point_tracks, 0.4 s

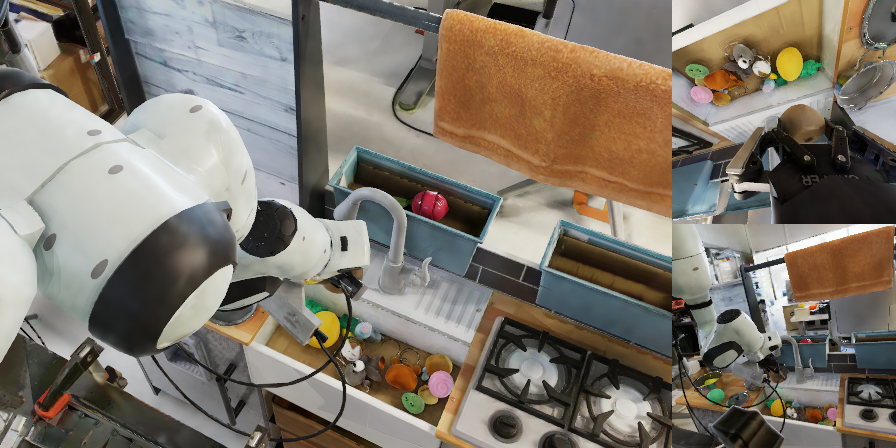R 3 79 1039, 25 21 95, -73 -59 33, 70. Camera 921, 0 -64 -77
0: (317.6, 260.6, 0.926)
1: (358.4, 289.5, 1.024)
2: (317.9, 255.4, 1.054)

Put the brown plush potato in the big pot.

0: (310.6, 261.8, 0.900)
1: (343.5, 283.1, 1.006)
2: (320.7, 263.9, 1.022)
